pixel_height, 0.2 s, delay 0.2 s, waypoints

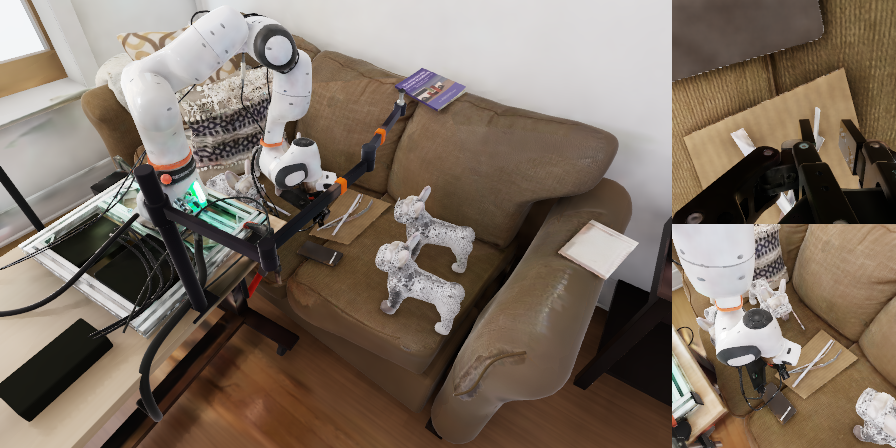R -62 1066 1065, 10 99 -5, -69 11 72, 25. Camera 1138, 0 71 70, 100 0 0

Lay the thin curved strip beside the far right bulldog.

R319224066500501499499
